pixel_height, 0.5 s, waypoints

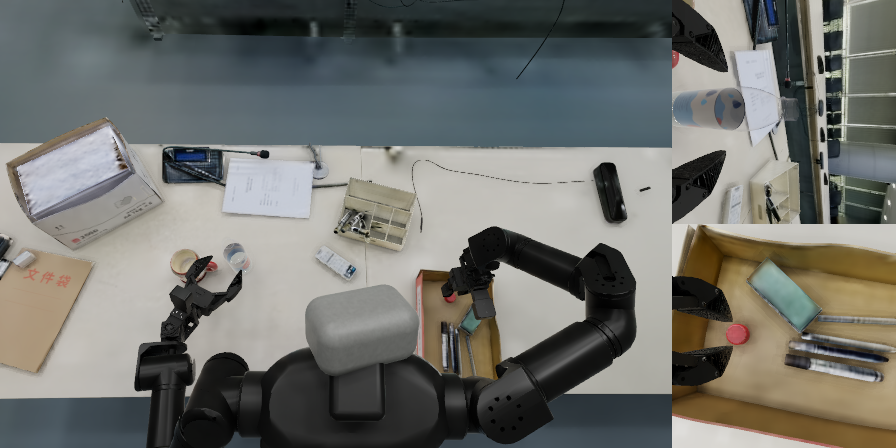R 381 1256 295, 1 100 -8, -99 0 -14, 29. L -288 1166 366, 42 26 87, 90 0 -43, 92. Camera 1311, 2 92 38, 100 -2 0

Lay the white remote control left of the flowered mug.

R454294054500500500499 L224265157500500500471
